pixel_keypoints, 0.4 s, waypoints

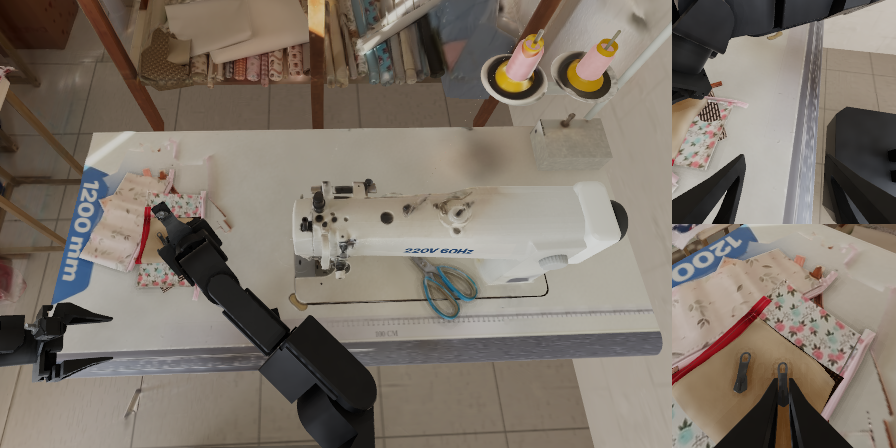R -317 19 848, -53 -30 79, 75 -60 28, 8. L -378 188 680, 75 10 66, 21 90 -38, 61. Base. Camera 827, 3 -40 -92

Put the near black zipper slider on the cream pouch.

R360546497329532490361497506 L178681500270711499270633501 B500500500
